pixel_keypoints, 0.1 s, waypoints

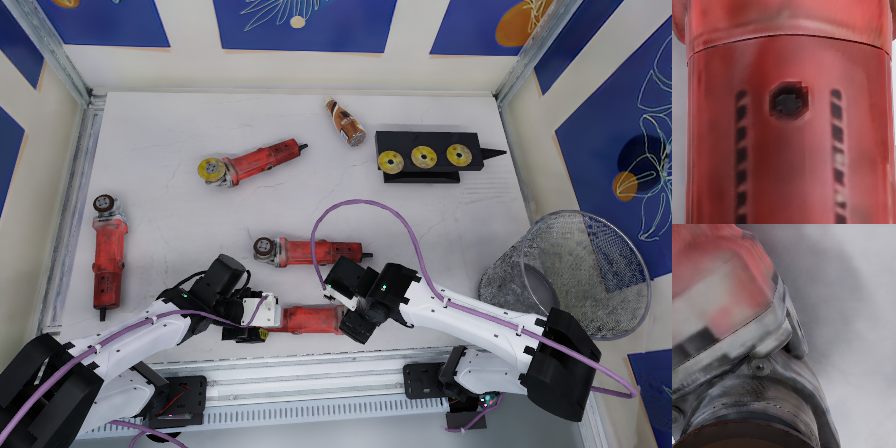R 57 189 854, -12 35 93, 52 -78 36, 67. L -155 209 878, 53 33 78, 1 92 -40, 49. Camera 925, 9 -39 -91

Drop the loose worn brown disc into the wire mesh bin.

R539623491515667487536611493 L388630500429652509429634490
